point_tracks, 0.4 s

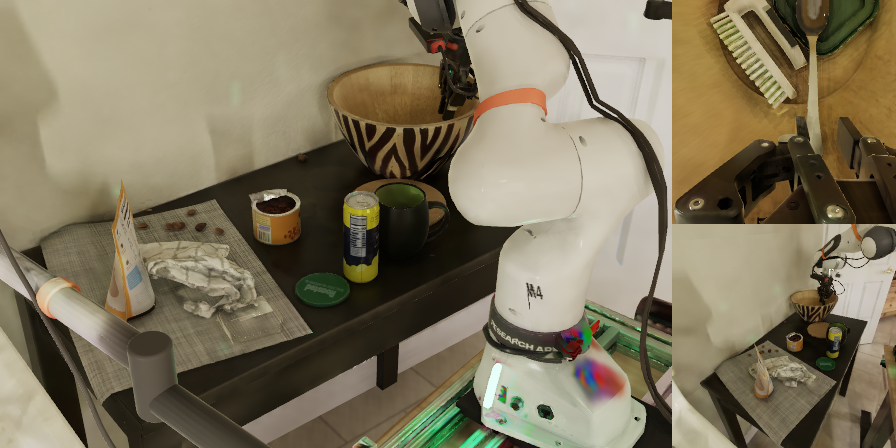R 222 -226 1805, -17 85 50, -17 -52 83, 28. Camera 855, 0 -85 -52
0: (460.7, 55.2, 1.745)
1: (449.6, 116.6, 1.785)
2: (443.2, 106.5, 1.825)

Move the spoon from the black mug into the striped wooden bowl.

0: (452.1, 0.6, 1.679)
1: (444.4, 70.0, 1.699)
2: (432.0, 53.0, 1.777)
